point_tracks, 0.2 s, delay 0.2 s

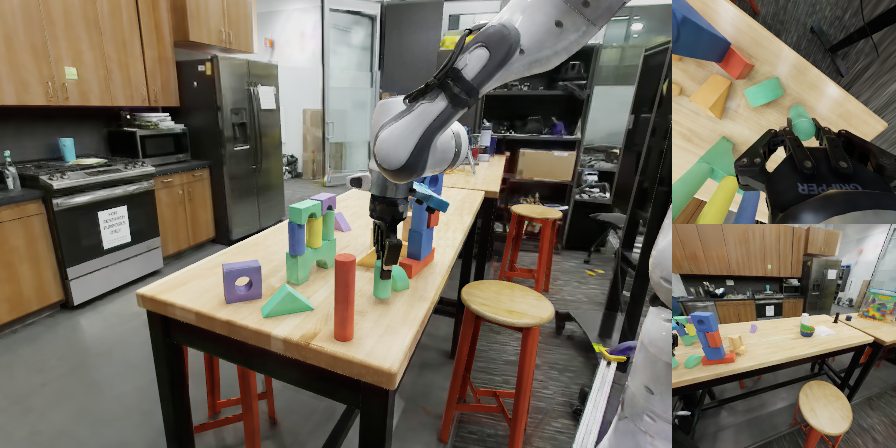R 100 96 799, -3 95 32, 13 32 -94, 38. Camera 399, 1 -95 -30
0: (387.7, 215.3, 0.761)
1: (380.3, 264.1, 0.826)
2: (387.2, 276.1, 0.772)

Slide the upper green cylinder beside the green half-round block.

0: (384.6, 213.4, 0.765)
1: (379.3, 265.9, 0.813)
2: (381.6, 270.0, 0.794)
